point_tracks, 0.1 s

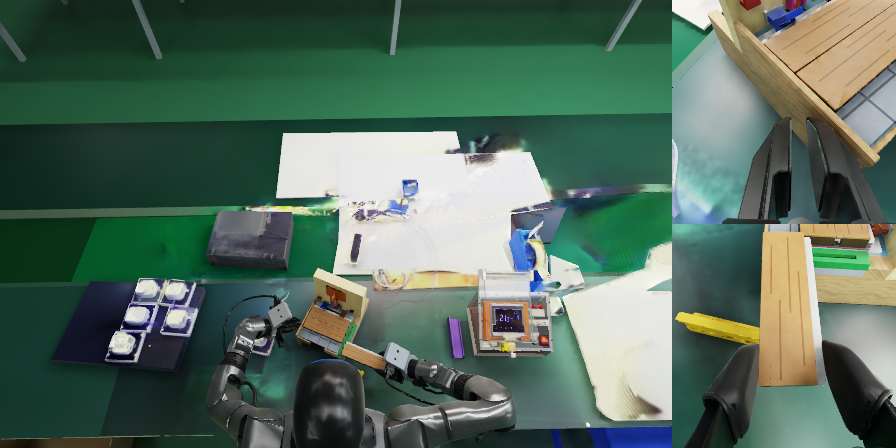R 118 377 1064, -74 8 67, 38 -77 51, 40. L -113 290 1147, 75 4 66, 43 74 -52, 9. Camera 1178, -1 -57 -82
0: (418.2, 369.9, 0.983)
1: (375.9, 373.0, 1.049)
2: (383.0, 352.0, 1.079)
10: (261.7, 328.6, 1.068)
11: (299.3, 327.2, 1.140)
12: (295.6, 318.5, 1.155)

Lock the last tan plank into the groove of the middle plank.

0: (415.4, 369.7, 0.986)
1: (376.1, 366.3, 1.062)
2: (378.6, 359.4, 1.072)
10: (261.7, 328.7, 1.068)
11: (299.3, 327.2, 1.140)
12: (295.5, 318.6, 1.155)
